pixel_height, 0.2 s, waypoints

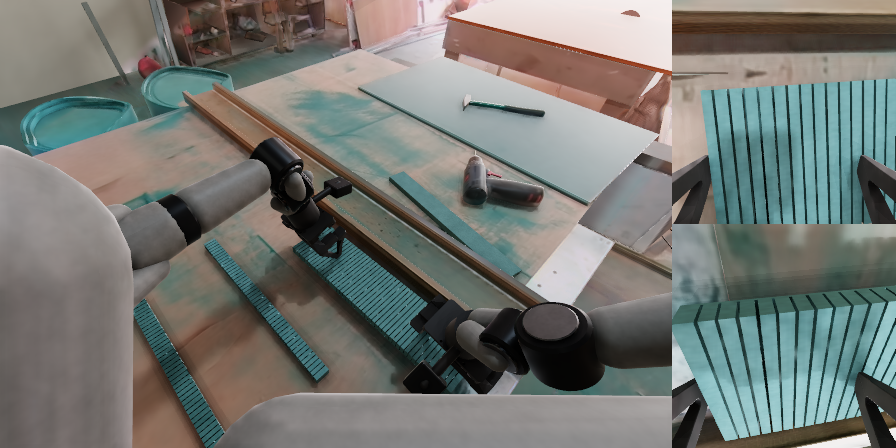R 188 540 234, 1 97 24, -66 -17 73, 90. L -24 530 461, 34 93 11, 63 -14 -77, 90. Base. Camera 585, 0 72 70, 100 -1 0

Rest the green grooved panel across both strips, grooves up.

R452340079503498501499 L323232088496502496500 B500500500
